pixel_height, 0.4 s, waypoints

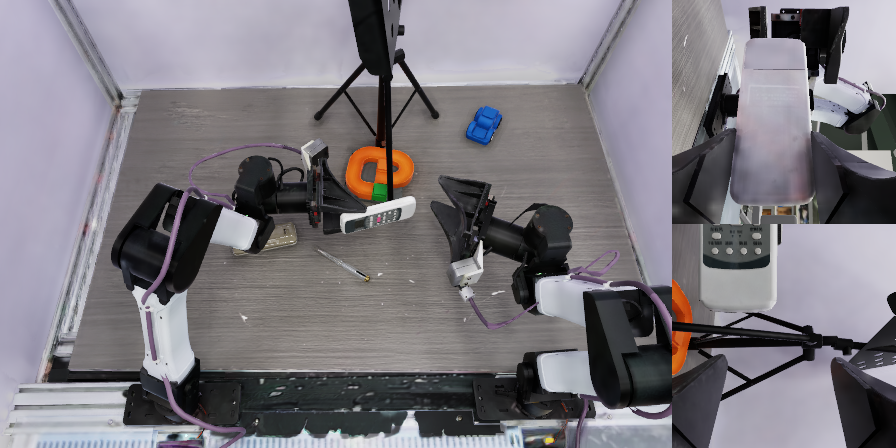R 157 760 479, -92 -1 40, 1 -100 -2, 77. L 18 788 467, 100 -1 1, -1 -100 -1, 55. Camera 958, -2 87 49, 100 3 0

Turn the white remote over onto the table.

R440213169462530502489 L363232148535497512481
